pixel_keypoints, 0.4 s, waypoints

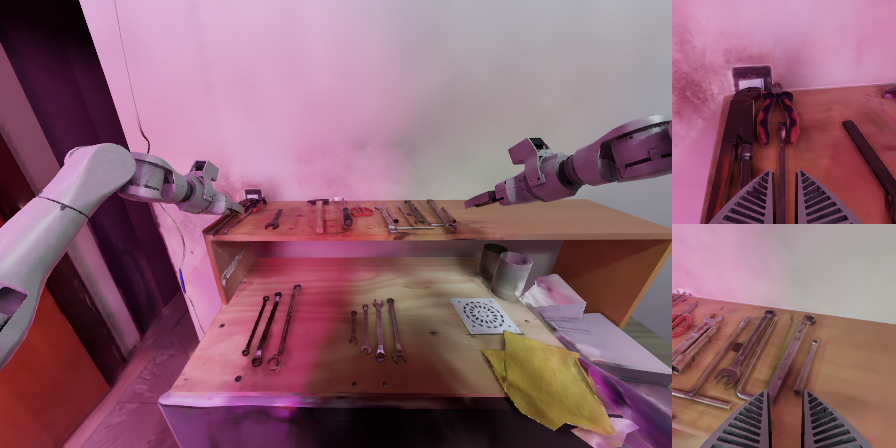R 386 -57 687, -21 17 96, 97 -11 23, 27. L -319 -41 799, 14 15 98, 99 5 -15, 18. Base. Camera 611, -1 -91 -41

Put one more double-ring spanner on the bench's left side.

R676450500629471498645469501 L381479517410491514397490515
